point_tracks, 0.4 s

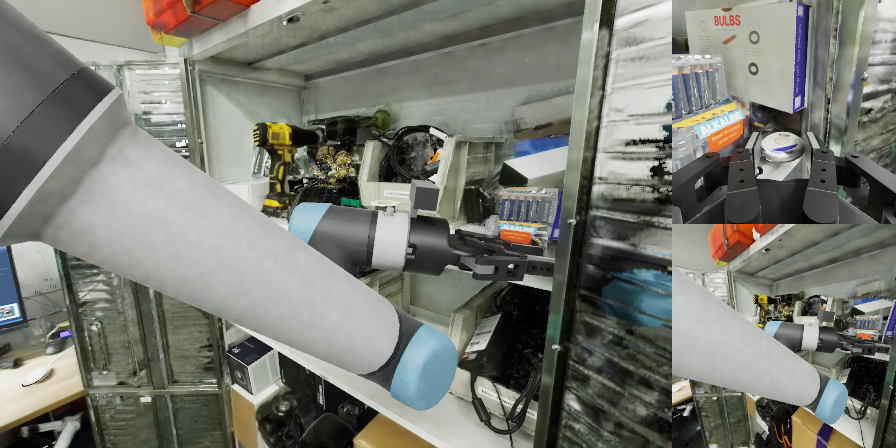R 241 44 404, 98 13 -13, -16 22 -96, 38. Camera 473, -3 -98 -21
0: (433.3, 246.5, 0.421)
1: (524.7, 252.6, 0.432)
2: (544.7, 268.1, 0.376)

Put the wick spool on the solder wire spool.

0: (387.2, 207.2, 0.407)
1: (486.9, 217.6, 0.401)
2: (491.8, 221.1, 0.382)
